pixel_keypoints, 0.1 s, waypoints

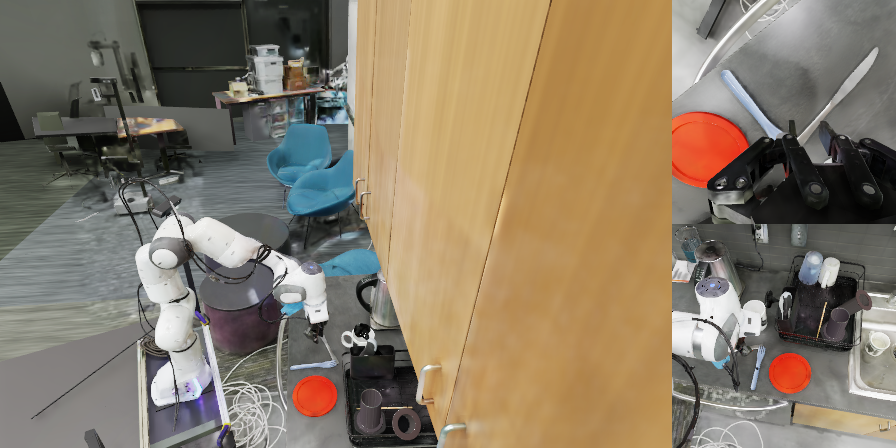R -69 432 1444, 3 84 54, 51 -48 72, 33. Camera 1205, 0 -86 -51

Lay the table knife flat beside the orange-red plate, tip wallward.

R484632512481672513489663505
